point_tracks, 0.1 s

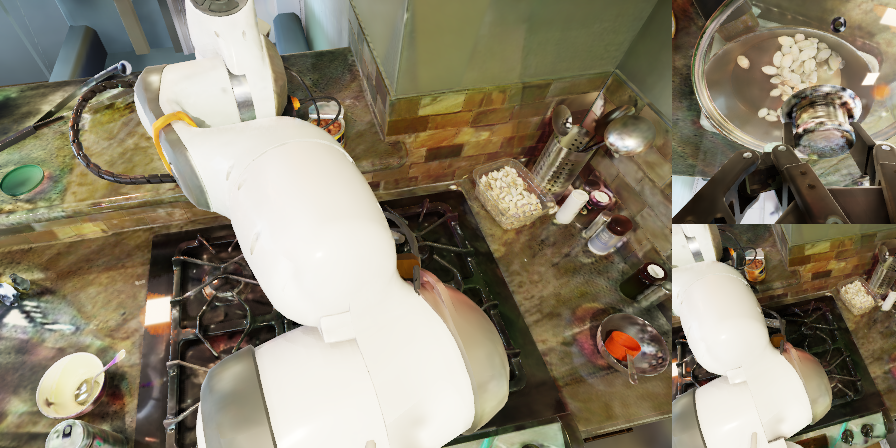R -196 -218 784, -19 13 97, -92 33 -22, 44. Camera 814, 0 -59 -81
0: (231.5, 83.3, 0.668)
1: (251.2, 108.1, 0.791)
2: (219.4, 116.9, 0.777)

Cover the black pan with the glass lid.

0: (231.3, 69.6, 0.689)
1: (240.1, 97.4, 0.808)
2: (228.4, 100.5, 0.803)
